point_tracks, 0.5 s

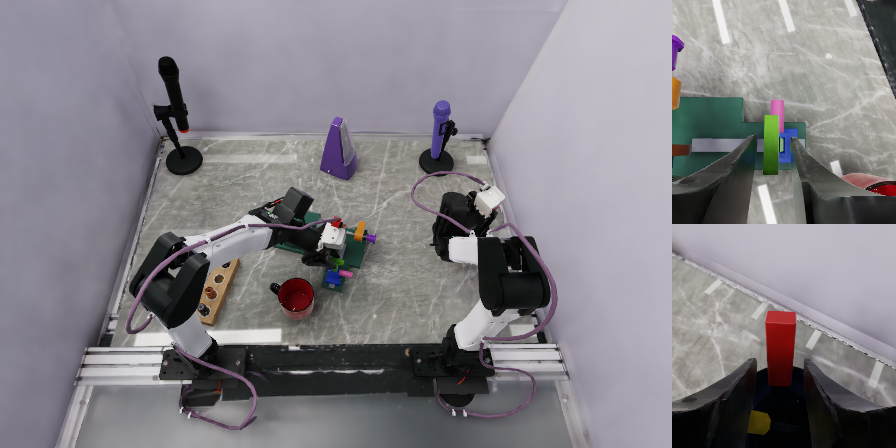R 412 -24 1029, 83 -33 44, 53 72 -45, 40. L -2 90 940, 82 45 35, -24 83 -50, 29. Camera 978, 3 -51 -86
0: (454.3, 229.9, 0.975)
1: (476.5, 207.6, 1.042)
2: (491.9, 223.0, 1.015)
10: (294.7, 238.7, 0.898)
11: (332.9, 268.0, 0.927)
12: (337.6, 250.9, 0.952)

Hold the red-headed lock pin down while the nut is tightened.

0: (446.6, 231.0, 0.944)
1: (470.3, 207.3, 1.009)
2: (485.8, 223.4, 0.983)
10: (294.8, 238.7, 0.898)
11: (332.8, 268.1, 0.927)
12: (337.7, 250.7, 0.953)
